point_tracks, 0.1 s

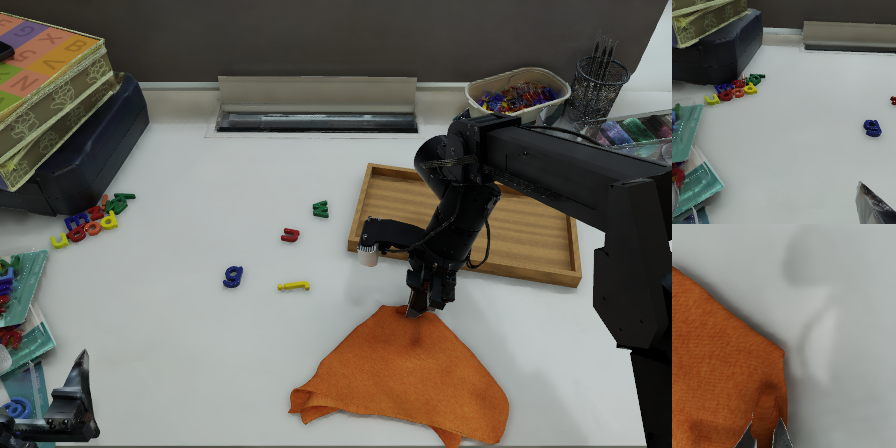R 100 108 718, -31 79 53, 18 -50 85, 9. L -294 137 546, 2 -58 82, 100 -1 -3, 88. Camera 619, 0 -68 -73
0: (452.1, 234.8, 0.655)
1: (412.3, 314.4, 0.706)
2: (413.7, 300.4, 0.730)
10: (-32.3, 479.5, 0.448)
11: (90.4, 363.1, 0.544)
12: (-17.1, 363.4, 0.548)

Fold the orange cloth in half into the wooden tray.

0: (452.9, 234.3, 0.655)
1: (413.4, 311.4, 0.710)
2: (414.3, 301.8, 0.727)
